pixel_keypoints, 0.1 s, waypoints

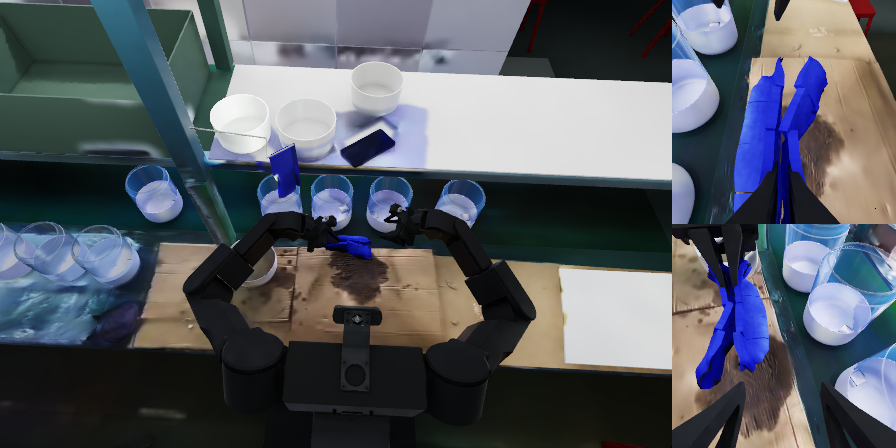R 153 15 1185, -75 9 65, 28 -85 45, 55. L 5 59 1208, 81 34 48, -4 85 -53, 7. Camera 1254, 2 -53 -85

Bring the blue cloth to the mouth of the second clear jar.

R584500497545525492551490497 L470509500501532502502524498
